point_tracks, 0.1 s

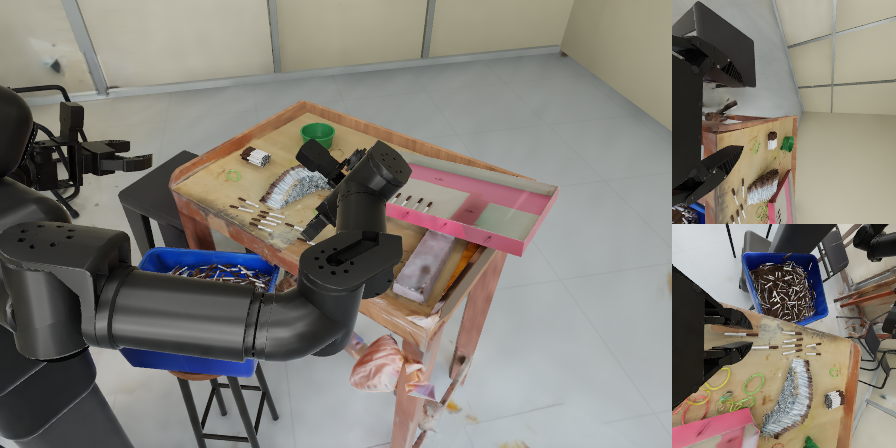R -55 15 1010, -51 46 73, 45 -57 68, 22. L -459 -174 1138, 61 -23 76, 77 39 -51, 94. Camera 695, 0 -77 -64
0: (339.1, 203.3, 0.923)
1: (305.6, 236.7, 0.996)
2: (315.2, 225.3, 1.025)
10: (96.9, 158.2, 1.047)
11: (160.1, 159.7, 1.109)
12: (133.3, 145.0, 1.167)

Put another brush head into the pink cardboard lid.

0: (338.4, 210.5, 0.929)
1: (305.0, 242.4, 1.003)
2: (315.2, 231.0, 1.032)
